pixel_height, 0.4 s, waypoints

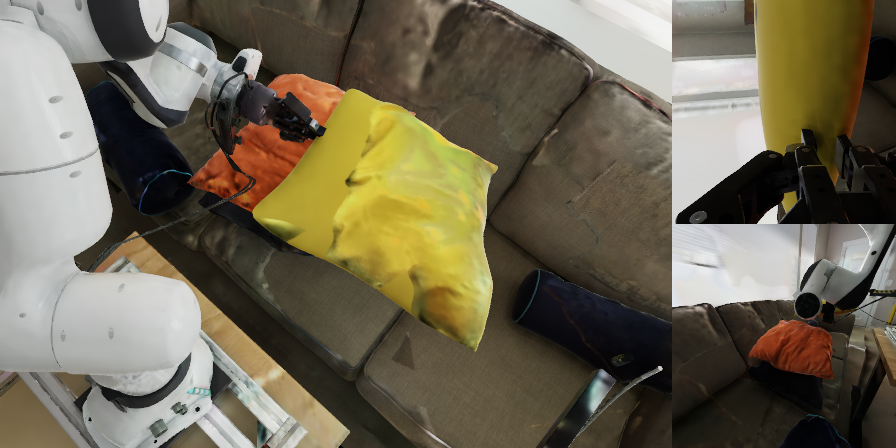R -26 732 559, 89 15 -42, -12 99 9, 18. Camera 1316, 0 89 45, 100 0 0

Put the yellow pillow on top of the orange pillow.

R247098615495456476483
